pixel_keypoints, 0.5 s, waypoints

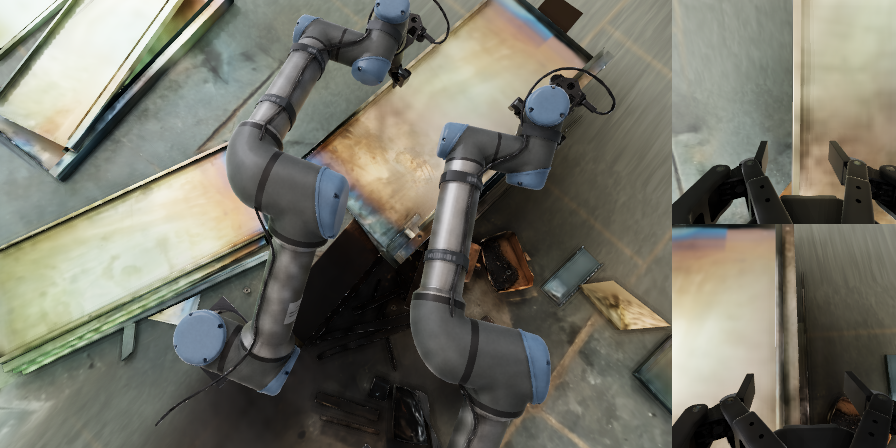R 484 -236 1230, 29 -5 95, 70 70 -18, 88. L 139 -401 1371, 6 20 98, 69 70 -19, 62. Camera 1511, 0 -26 -97

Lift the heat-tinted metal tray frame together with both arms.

R695344524675334522708376522 L552246500560294501541267499
